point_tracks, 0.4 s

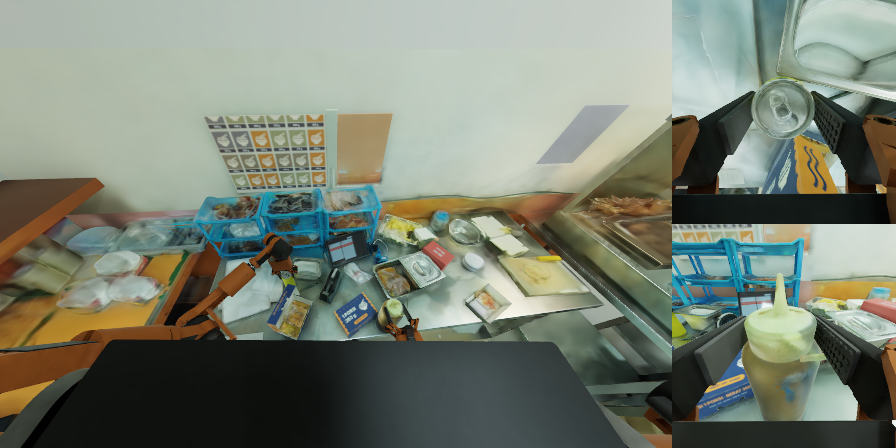R 231 332 746, -17 -55 82, 99 -12 12, 63. L -240 257 927, -1 62 78, 99 -8 8, 52. Base. Camera 961, 1 -69 -73
0: (408.8, 339.6, 0.648)
1: (384.2, 309.5, 0.741)
2: (404.0, 305.9, 0.751)
10: (282.2, 265.2, 0.833)
11: (294.7, 275.5, 0.930)
12: (279.9, 276.9, 0.924)
base: (0.000, 0.000, 0.000)

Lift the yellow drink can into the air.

0: (408.6, 339.3, 0.649)
1: (388.4, 308.5, 0.744)
2: (399.7, 306.4, 0.749)
10: (282.2, 265.1, 0.833)
11: (290.5, 275.9, 0.928)
12: (284.1, 276.5, 0.926)
